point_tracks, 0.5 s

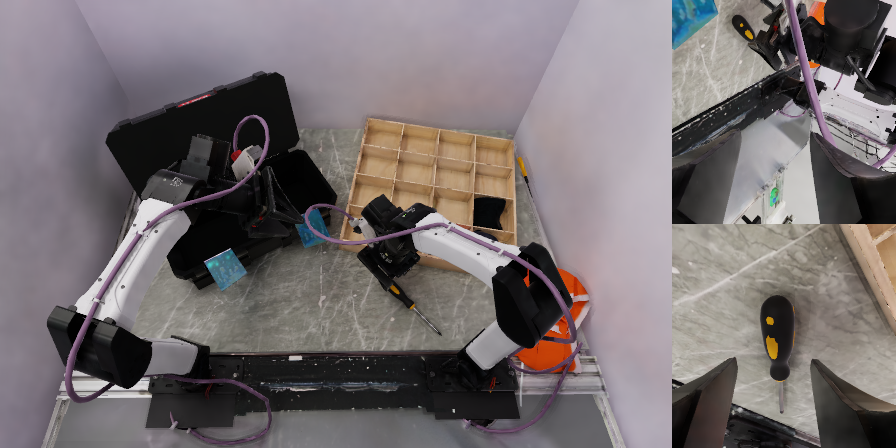R 134 127 966, -12 41 90, 74 -57 36, 56. L -90 -2 789, 79 13 60, 59 -45 -67, 53. Camera 956, 1 -52 -86
0: (406.3, 260.5, 0.857)
1: (381.2, 287.2, 0.952)
2: (403.2, 267.7, 0.979)
10: (231.6, 214.1, 0.717)
11: (299.6, 214.3, 0.765)
12: (280.3, 231.4, 0.814)

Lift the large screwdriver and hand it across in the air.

0: (402.8, 270.4, 0.908)
1: (379.4, 295.1, 1.002)
2: (400.2, 275.9, 1.030)
10: (231.7, 214.1, 0.717)
11: (299.7, 214.3, 0.765)
12: (280.2, 231.4, 0.814)
